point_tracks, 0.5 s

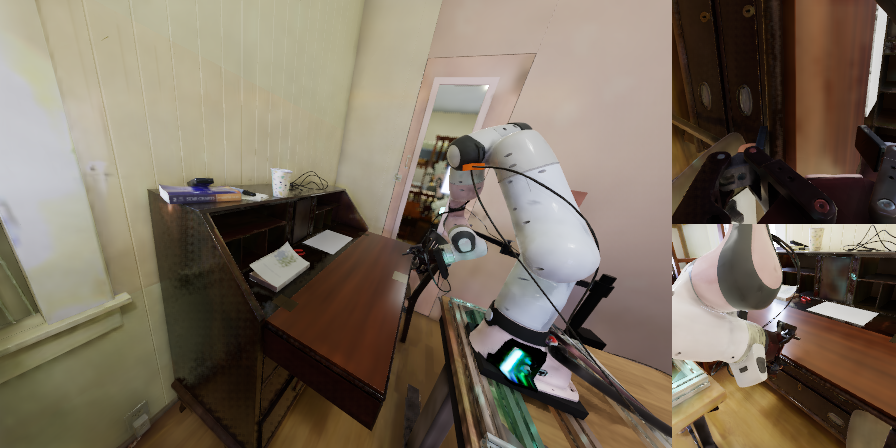R 362 197 981, -85 29 43, -34 -94 -4, 79. Camera 438, 16 -93 -32
0: (429.9, 256.9, 0.929)
1: (408.4, 270.6, 0.983)
2: (402.2, 253.0, 0.979)

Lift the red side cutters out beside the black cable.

0: (429.2, 261.0, 0.932)
1: (407.7, 274.1, 0.989)
2: (401.7, 256.7, 0.984)
